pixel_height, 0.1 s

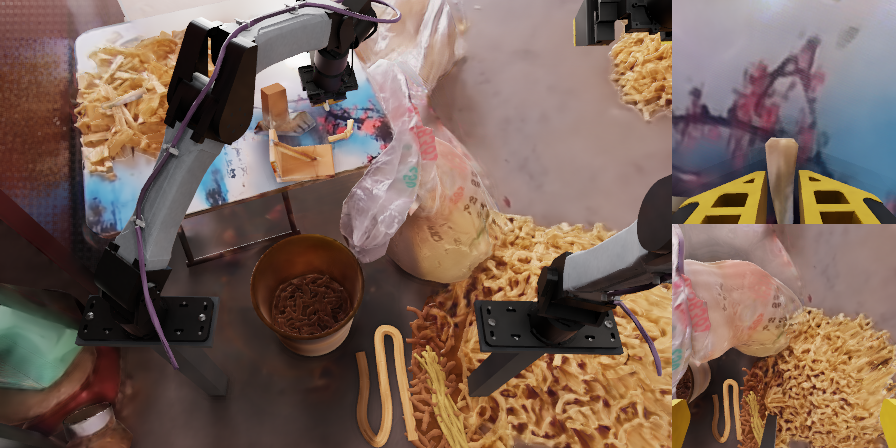R 366 400 516, 2 87 50, 100 -2 -1, 93. L -33 697 712, -11 94 31, 97 3 26, 11. Camera 718, -1 86 51, 100 1 0

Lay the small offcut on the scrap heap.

R628035318 L314062102507501497489
